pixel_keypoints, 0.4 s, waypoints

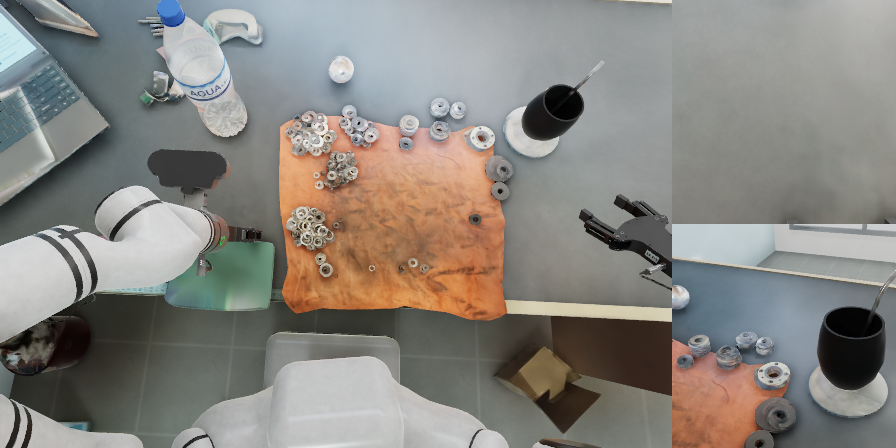R 427 -22 603, -32 -61 73, 93 -35 12, 62. L -181 19 687, -1 5 100, 100 5 1, 62. Camera 697, 2 -23 -97

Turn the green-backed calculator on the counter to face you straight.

L378525495422528496376524496
